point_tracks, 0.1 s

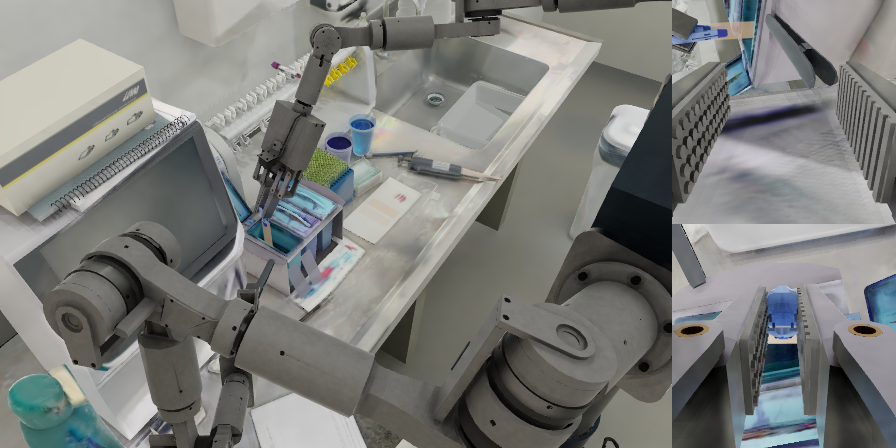R -135 -31 1086, -37 85 37, -71 -52 48, 12. L -142 135 989, -1 -46 89, 0 89 46, 45. Camera 961, 0 -68 -73
0: (286.4, 150.6, 1.042)
1: (270.5, 211.8, 1.079)
2: (259.5, 203.3, 1.094)
10: (244.4, 347.2, 0.882)
11: (255.0, 317.6, 1.003)
12: (252.6, 286.3, 0.974)

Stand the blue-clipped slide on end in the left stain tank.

0: (287.0, 156.0, 1.051)
1: (270.8, 216.0, 1.089)
2: (261.3, 208.5, 1.103)
10: (244.4, 347.2, 0.882)
11: (255.1, 318.0, 1.004)
12: (252.5, 286.0, 0.973)
